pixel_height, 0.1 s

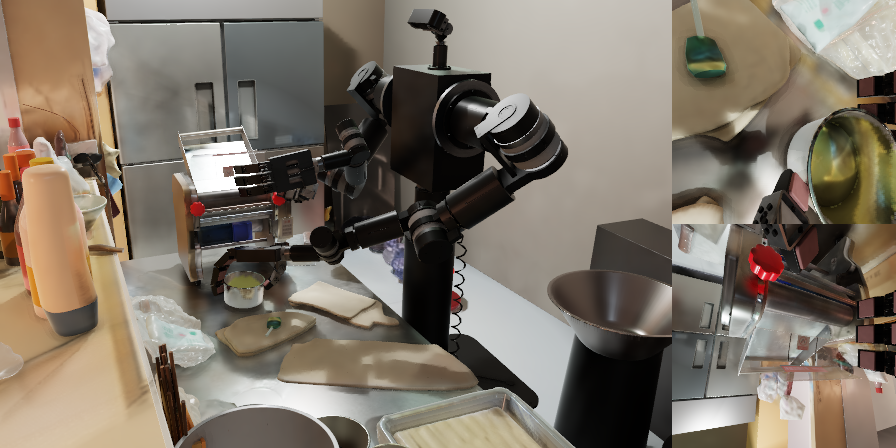R -212 564 1885, -48 88 2, -87 -47 16, 91, tips -30 88 165, 10 185 207, 6 212 184, 7 229 152. L -260 851 1749, -25 62 74, 85 -22 47, 95, tips -38 -92 159, 37 -203 201, 7 -219 173, 2 -235 141. Camera 922, 0 34 94, 100 0 0

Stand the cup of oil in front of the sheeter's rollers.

R270188359500500500499t500500500i499500500m500500500r500500500 L254288069501500500499t500500500i500500500m501500500
